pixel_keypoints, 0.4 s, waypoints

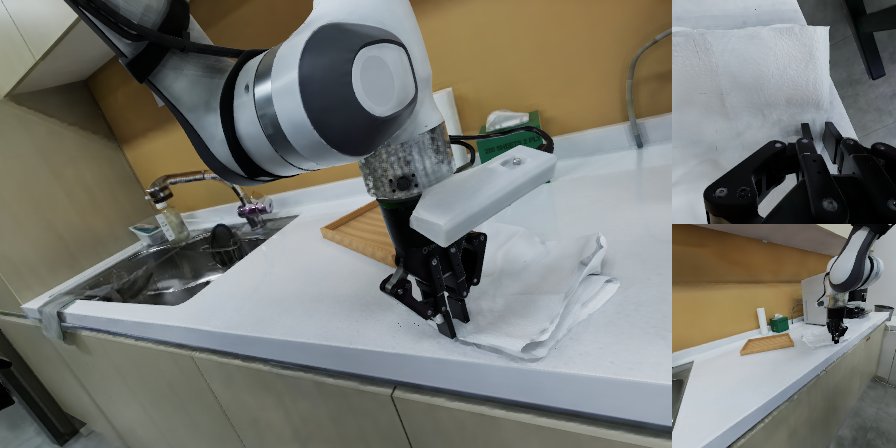R 131 109 421, 34 89 31, -82 44 -35, 15. Camera 294, -34 -89 -31

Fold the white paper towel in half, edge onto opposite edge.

R584508494619644490607657502
